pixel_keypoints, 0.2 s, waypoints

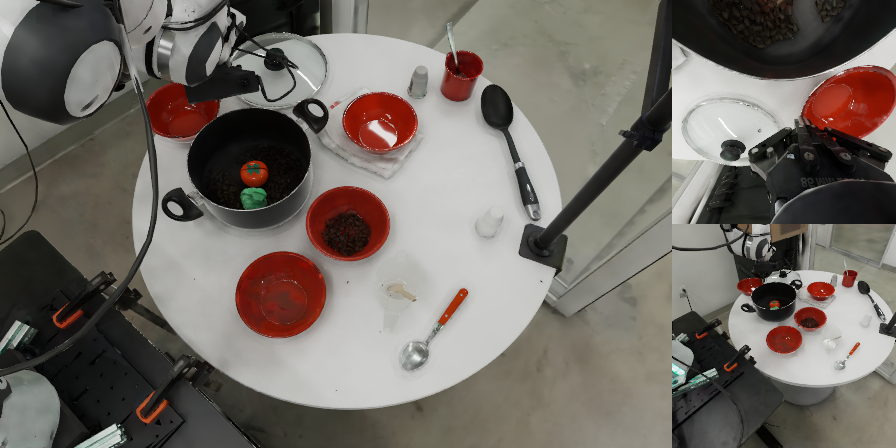R -260 -281 1035, -13 28 95, -95 24 -20, 3. Camera 871, -1 -45 -89

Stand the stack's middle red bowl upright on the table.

R377266514388311513381314514
